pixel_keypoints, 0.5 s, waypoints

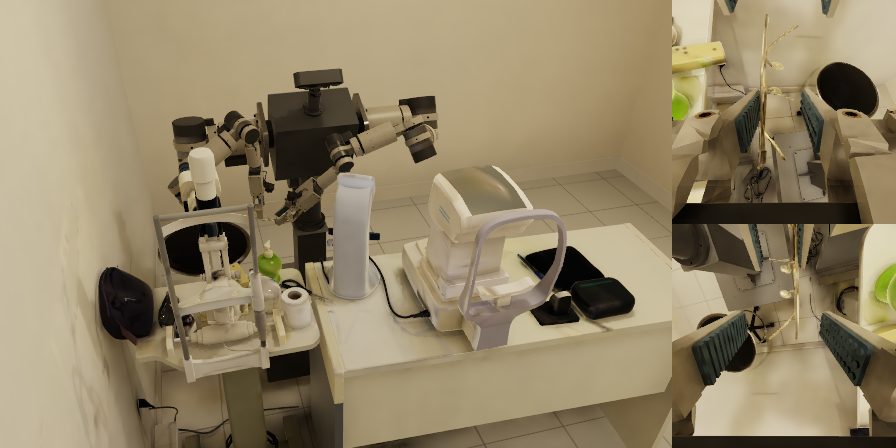R -252 -48 1990, 1 70 71, 3 71 -70, 58. L -193 -22 2025, -72 54 45, -9 -70 71, 33. Camera 1265, 0 -83 -56

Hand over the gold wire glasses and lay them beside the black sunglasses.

R423449513427478510426499514 L468461500444488494444494506
